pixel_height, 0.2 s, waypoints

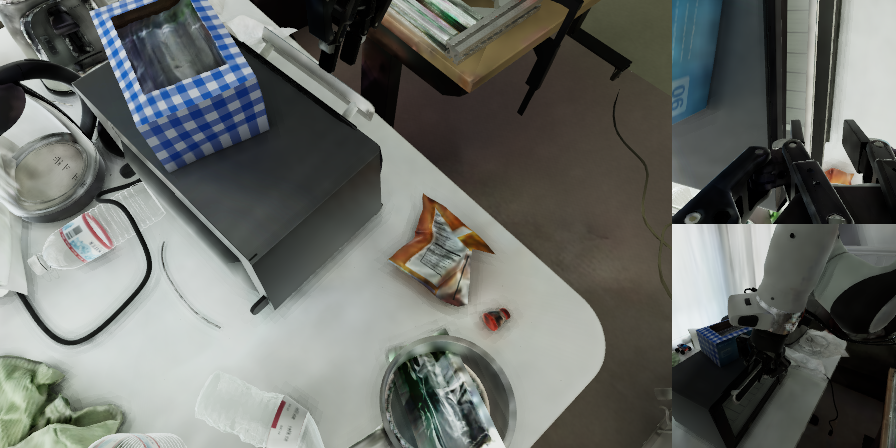R -3 378 417, -24 94 -25, 65 35 68, 35. Camera 610, -1 89 45, 100 2 0

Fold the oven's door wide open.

R336079202500501500501
